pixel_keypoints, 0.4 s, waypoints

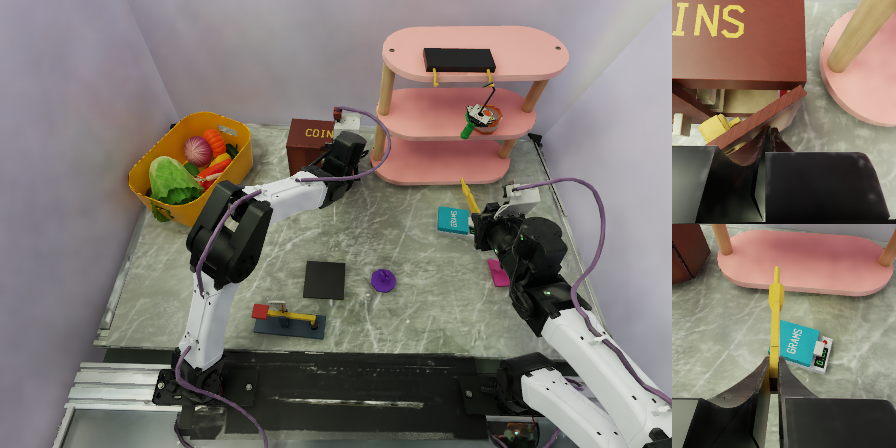R 295 -18 792, -13 -69 71, 99 -11 8, 6. L 23 -153 976, 9 -50 86, 100 6 -7, 0. Camera 846, 1 -55 -83

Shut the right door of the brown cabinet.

R667553500637487500646486499 L497429498507404499499403499
